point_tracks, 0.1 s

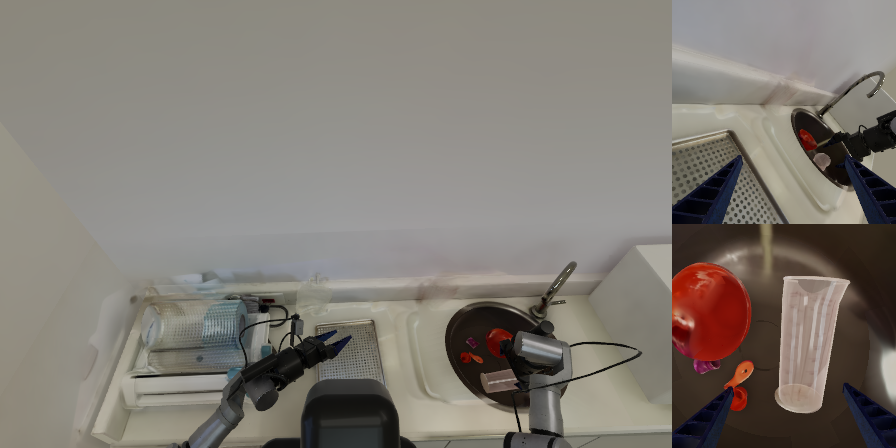R 584 487 1177, 16 51 85, 24 81 -53, 93. L 16 339 1074, 80 -37 47, 47 -9 -88, 89. Camera 1191, -3 -69 -72
0: (519.7, 362.8, 1.076)
1: (501.3, 351.9, 1.208)
2: (518.4, 386.7, 1.147)
10: (308.4, 356.0, 1.017)
11: (350.2, 337.9, 1.026)
12: (332.8, 331.4, 1.121)

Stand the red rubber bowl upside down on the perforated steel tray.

0: (519.6, 363.8, 1.081)
1: (501.8, 353.3, 1.212)
2: (517.9, 388.2, 1.151)
10: (312.9, 354.5, 1.020)
11: (354.3, 336.1, 1.028)
12: (337.2, 329.6, 1.123)
